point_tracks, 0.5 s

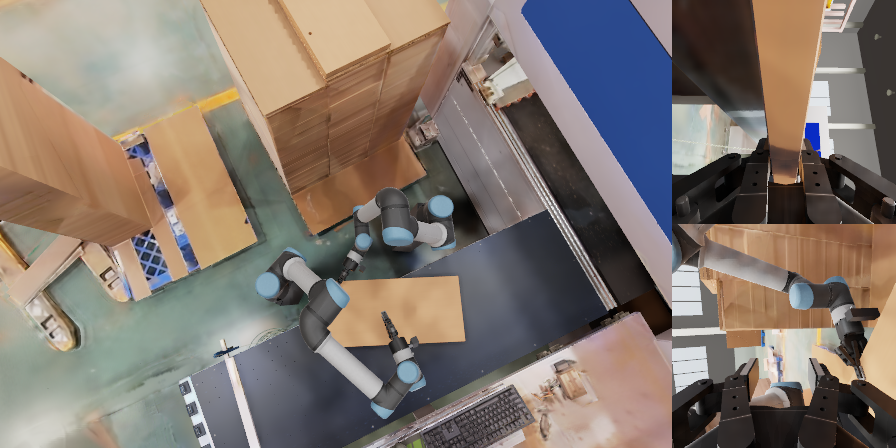R 208 395 1585, -36 -79 49, 14 48 87, 44. L 5 318 1906, -53 83 -16, -1 -20 -98, 17. Camera 1941, 0 -20 -98
0: (397.4, 343.4, 1.526)
1: (384.7, 314.7, 1.557)
2: (385.0, 318.7, 1.613)
10: (349.3, 266.2, 1.926)
11: (337.0, 285.9, 1.888)
12: (337.0, 286.2, 1.925)

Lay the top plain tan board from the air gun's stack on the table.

0: (397.4, 343.4, 1.526)
1: (384.7, 314.7, 1.557)
2: (385.1, 318.7, 1.613)
10: (348.7, 267.5, 1.923)
11: (336.5, 287.4, 1.893)
12: (336.5, 287.6, 1.912)
